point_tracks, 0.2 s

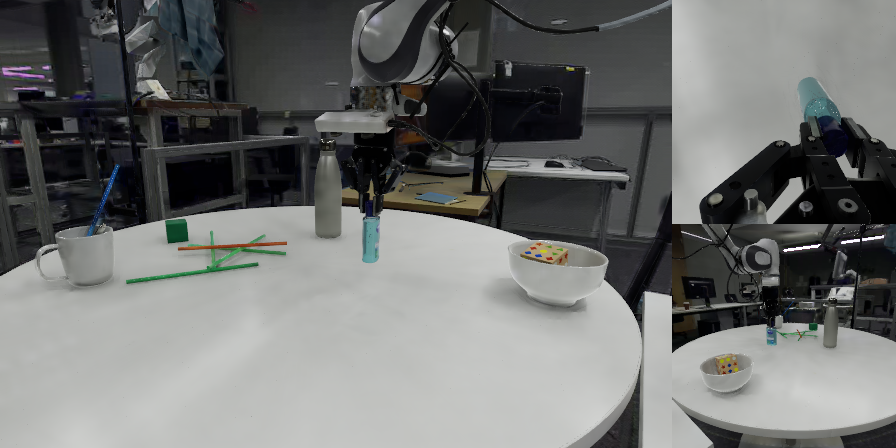R 66 -30 782, -2 97 24, -81 -16 56, 23. Camera 302, 0 -97 -24
0: (373.6, 142.9, 0.753)
1: (380.9, 209.4, 0.770)
2: (361.4, 206.4, 0.794)

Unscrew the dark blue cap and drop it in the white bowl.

0: (361.6, 153.3, 0.760)
1: (365.3, 217.9, 0.785)
2: (356.4, 216.5, 0.796)
